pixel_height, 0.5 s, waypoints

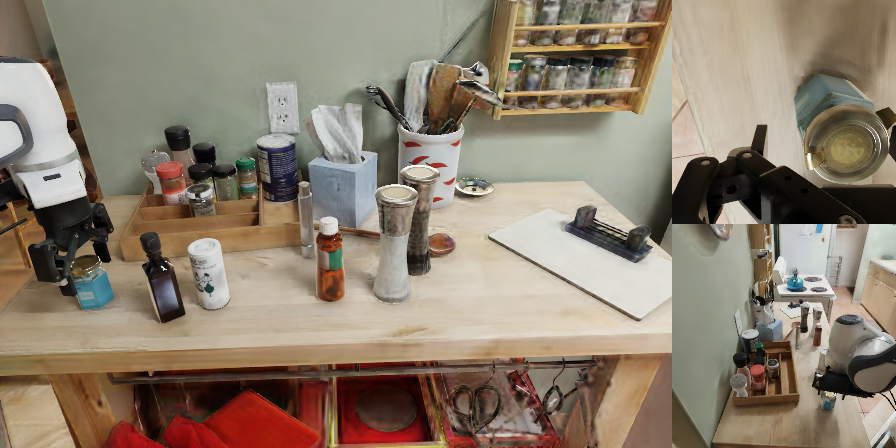R -419 440 599, 0 100 0, 16 0 99, 87. Camera 494, -1 50 86, 100 3 0

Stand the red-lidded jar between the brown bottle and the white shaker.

R085242112499490499501
